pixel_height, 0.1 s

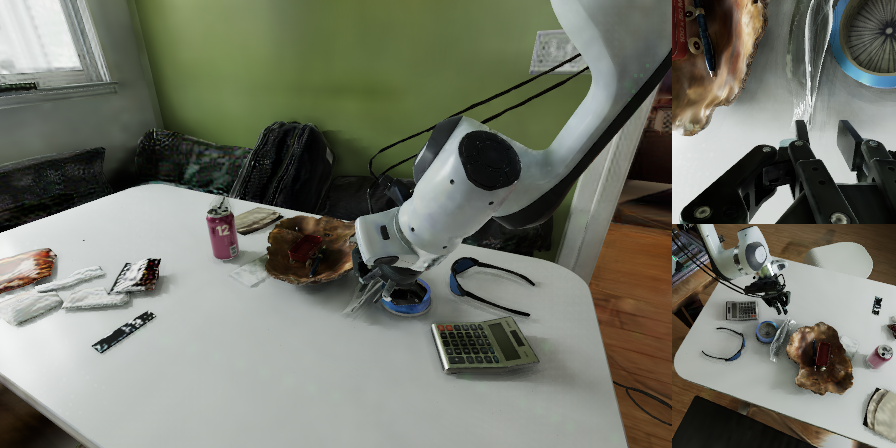R 57 380 506, -28 83 48, 78 49 -39, 30. Camera 453, -1 44 90, 100 2 0

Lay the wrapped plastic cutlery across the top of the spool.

R371293066503499513501
